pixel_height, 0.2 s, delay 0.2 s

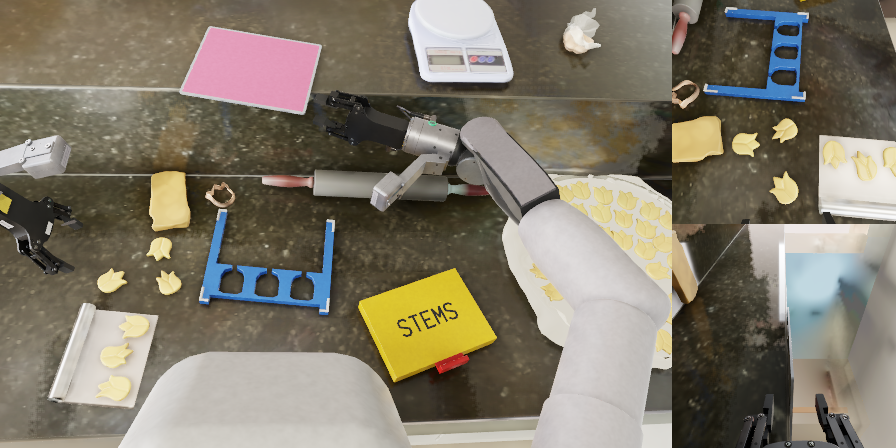R 37 624 649, -95 0 31, 0 -100 1, 39. L -336 730 442, 50 87 3, 7 0 -100, 70. Camera 846, 7 82 57, 100 -9 0

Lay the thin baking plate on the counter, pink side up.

R324111218500500500499
